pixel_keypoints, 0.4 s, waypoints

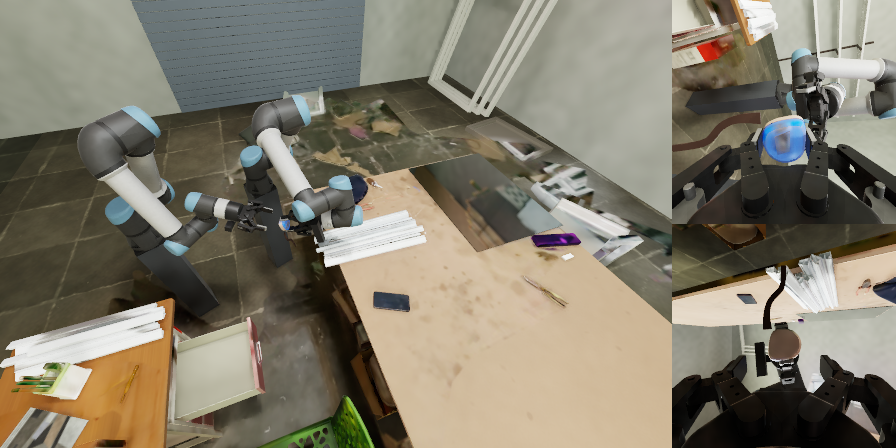R -268 -17 1036, 96 24 14, 10 -76 65, 84. L -196 -1 1046, -96 10 25, -24 -74 -63, 46. Camera 1336, 0 -65 -76

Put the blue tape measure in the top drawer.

R416487508443512513449485505 L479495500450496512452504488
